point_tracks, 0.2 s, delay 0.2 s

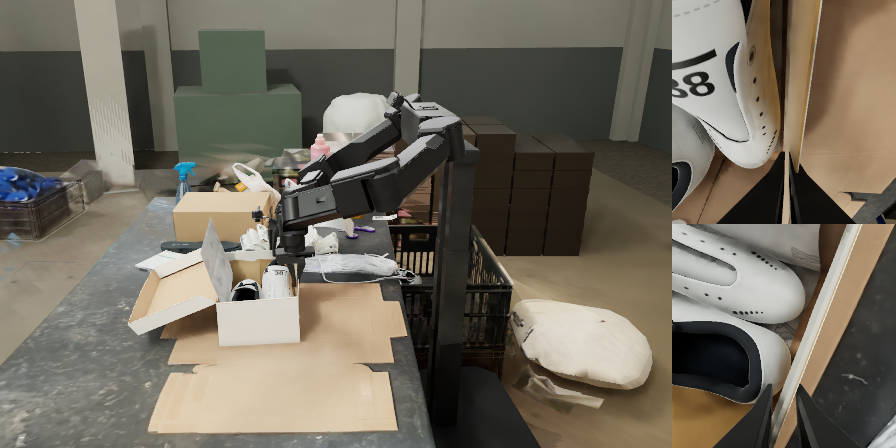R -182 85 1784, -32 95 -3, -44 -12 89, 17. L -105 157 1609, 4 98 21, 99 -7 10, 3. Camera 811, 0 -94 -34
0: (287.8, 214.2, 1.788)
1: (277.0, 253.5, 1.767)
2: (272.6, 251.5, 1.800)
10: (294.2, 239.0, 1.584)
11: (301.1, 282.2, 1.610)
12: (292.5, 282.8, 1.608)

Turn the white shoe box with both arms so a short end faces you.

0: (286.8, 215.4, 1.787)
1: (276.6, 254.7, 1.765)
2: (269.5, 252.3, 1.788)
10: (311.9, 235.8, 1.592)
11: (317.7, 277.2, 1.631)
12: (310.7, 278.4, 1.624)
